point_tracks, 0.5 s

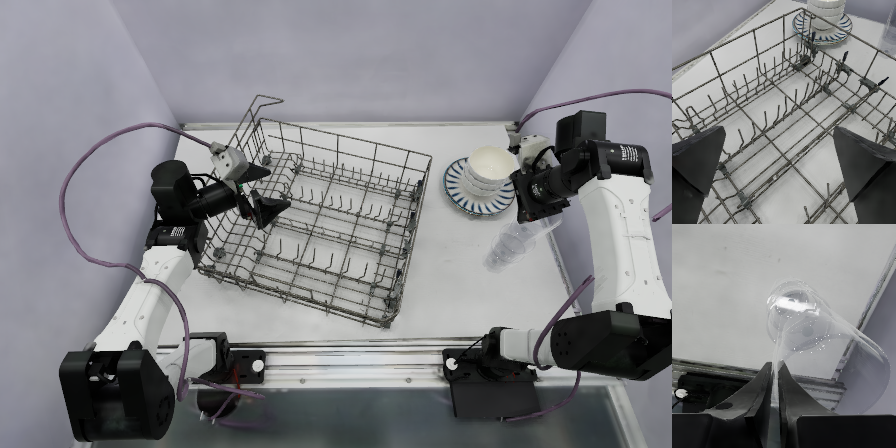R 388 -17 716, -2 14 99, 96 -28 6, 6. L -128 -78 713, 84 -42 34, 53 74 -42, 88. Camera 856, 0 -50 -87
0: (560.7, 204.5, 0.598)
1: (516.3, 217.6, 0.715)
2: (527.9, 214.2, 0.717)
10: (219.2, 210.0, 0.673)
11: (286.7, 205.1, 0.691)
12: (263.1, 169.3, 0.736)

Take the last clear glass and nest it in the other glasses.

0: (560.8, 207.5, 0.599)
1: (517.2, 220.7, 0.716)
2: (526.0, 218.1, 0.718)
10: (219.2, 210.0, 0.673)
11: (286.8, 205.3, 0.691)
12: (263.0, 169.2, 0.736)
